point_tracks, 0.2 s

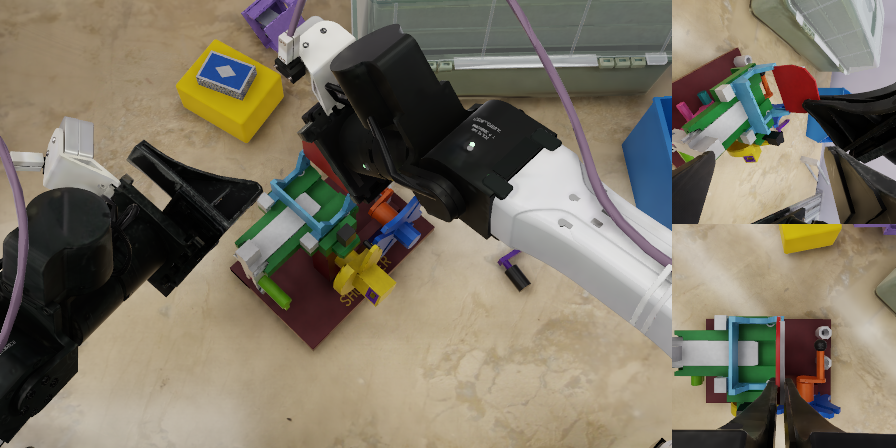R 4 -63 722, -49 -18 86, 70 -66 26, 6. L -107 -10 676, 42 -55 72, 54 -49 -69, 90. Camera 849, -1 -37 -93
0: (407.4, 176.2, 0.619)
1: (330.5, 170.1, 0.718)
2: (348.6, 153.5, 0.725)
10: (145.8, 292.3, 0.590)
11: (249.6, 183.0, 0.638)
12: (199.8, 240.5, 0.714)

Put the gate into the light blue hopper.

0: (407.2, 177.3, 0.621)
1: (332.7, 169.2, 0.721)
2: (346.5, 156.5, 0.726)
10: (145.8, 292.3, 0.590)
11: (249.7, 182.8, 0.638)
12: (199.7, 240.6, 0.714)
